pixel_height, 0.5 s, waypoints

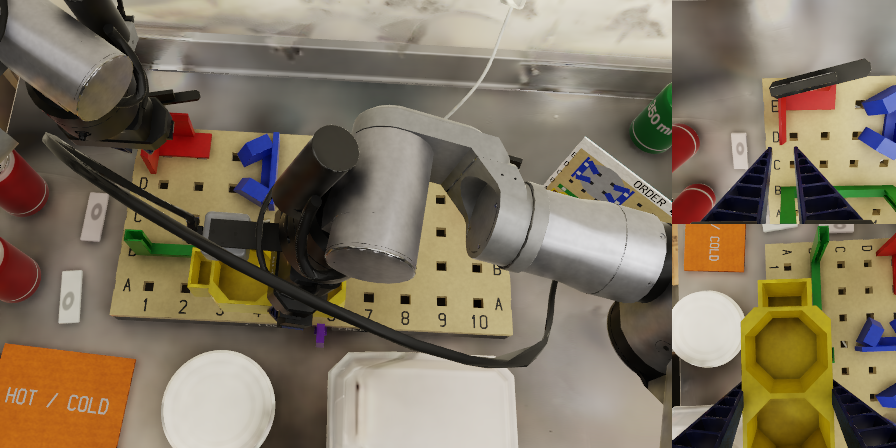R -44 703 191, -40 92 1, 5 1 100, 77. L -224 740 367, 1 98 21, 100 0 -4, 24. Camera 857, 3 94 34, 100 -3 0

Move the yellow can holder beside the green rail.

R188268142501500500459 L139147117500500500499
